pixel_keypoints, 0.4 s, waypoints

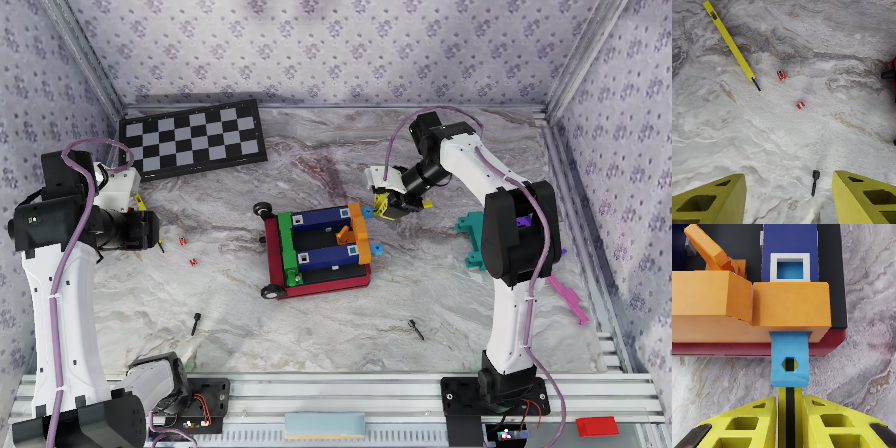R 95 -33 1004, -62 49 61, -18 -85 50, 12. L -342 12 802, -1 4 100, 100 -2 1, 42. Camera 953, 0 -50 -86

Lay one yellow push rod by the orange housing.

R583432500544483503541472497 L266507500321510500282511500
